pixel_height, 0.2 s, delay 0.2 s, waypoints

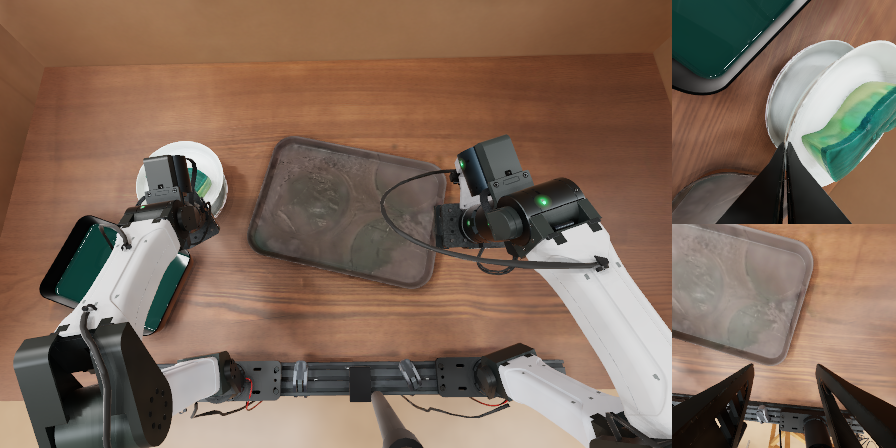R 196 617 189, -7 97 22, 100 7 5, 64. L -293 717 254, -19 91 36, -47 -41 78, 3. Camera 794, -1 95 31, 100 1 0

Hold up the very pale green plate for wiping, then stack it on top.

R455229178500501500501 L199222054494500501497
